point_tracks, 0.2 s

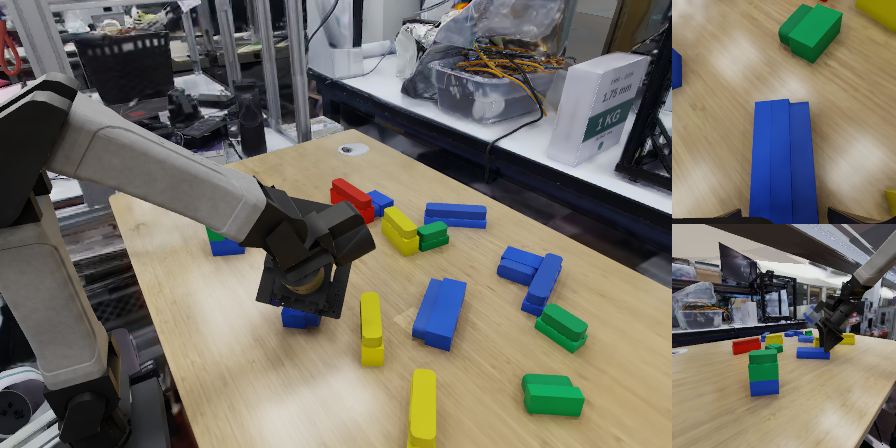R -54 133 670, 1 24 97, 98 20 -6, 74. Camera 514, -5 -83 -55
0: (294.4, 303.5, 0.554)
1: (273.4, 301.7, 0.673)
2: (331.1, 314.5, 0.667)

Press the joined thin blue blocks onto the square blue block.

0: (294.1, 305.7, 0.557)
1: (272.0, 305.7, 0.675)
2: (329.4, 318.3, 0.671)
